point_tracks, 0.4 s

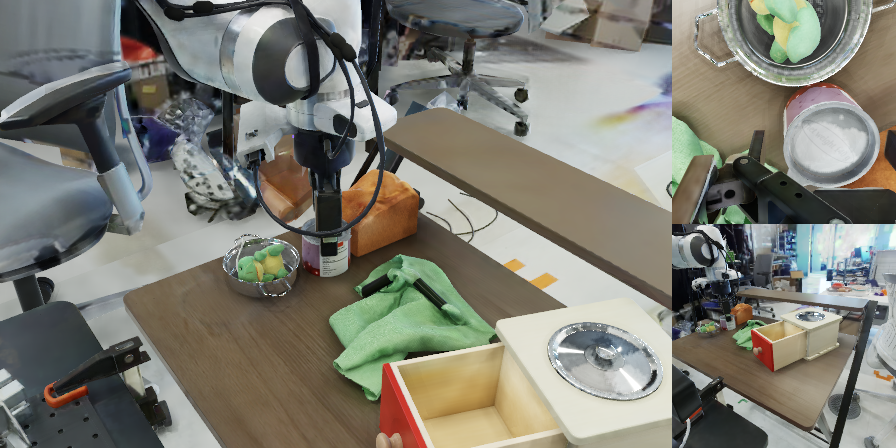R -13 16 897, 0 84 54, -9 -54 84, 88. Camera 546, 0 -84 -54
0: (324.6, 154.6, 0.832)
1: (329.3, 259.6, 0.852)
2: (322.8, 214.7, 0.942)

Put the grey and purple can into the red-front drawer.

0: (325.6, 153.0, 0.834)
1: (328.5, 248.8, 0.870)
2: (323.9, 220.3, 0.928)
